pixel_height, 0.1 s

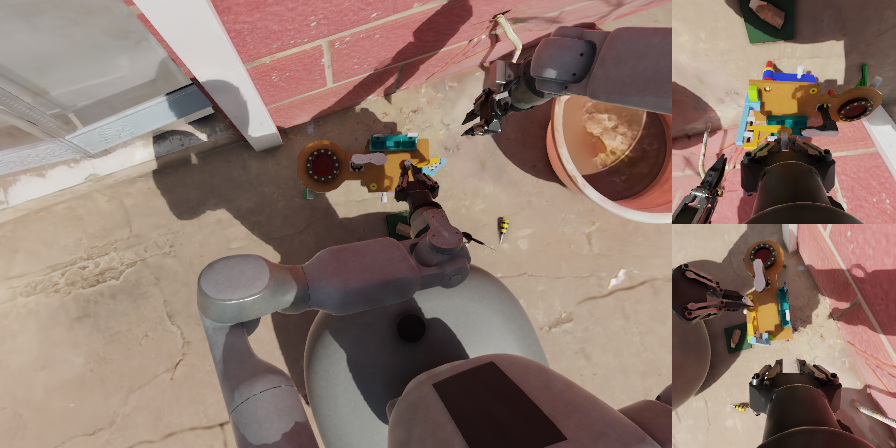R 290 906 266, -23 97 -8, 8 10 99, 25. L 161 918 186, -7 70 71, -100 -1 -9, 11. Camera 1142, 0 100 5, 100 0 0

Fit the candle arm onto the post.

R465129236500500500501 L407166217500500500489
